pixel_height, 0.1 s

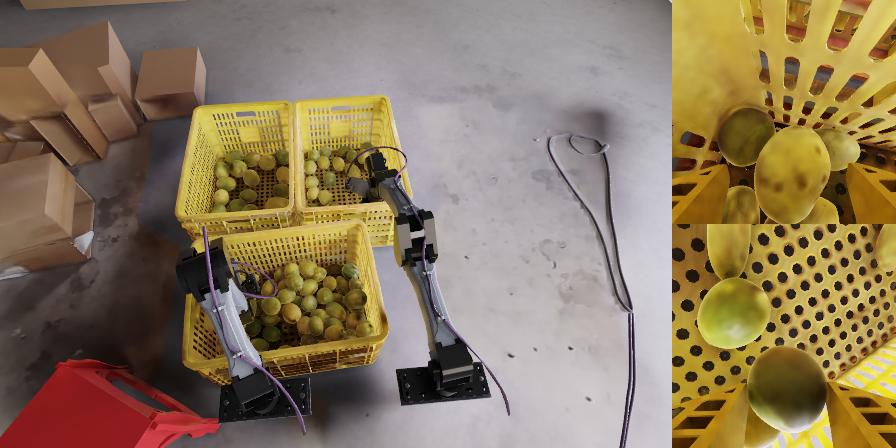R 104 1053 764, -13 92 36, 38 -29 88, 44. L -320 1067 462, -26 70 66, 92 -3 39, 67. Camera 1158, -1 84 54, 100 1 0

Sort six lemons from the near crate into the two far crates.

R369205084499498501478 L237283091501500500499
